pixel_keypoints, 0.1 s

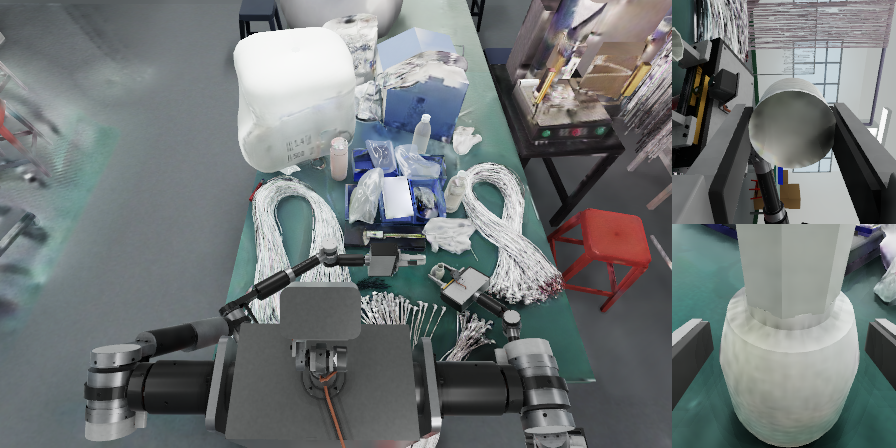R 365 170 1409, -60 -41 69, 77 -54 35, 61. L 271 120 1291, 100 0 0, 0 -55 -84, 30. Camera 1301, 0 -55 -84

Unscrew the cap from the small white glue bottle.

R630596497595578498609562496 L547554497583550501581558494
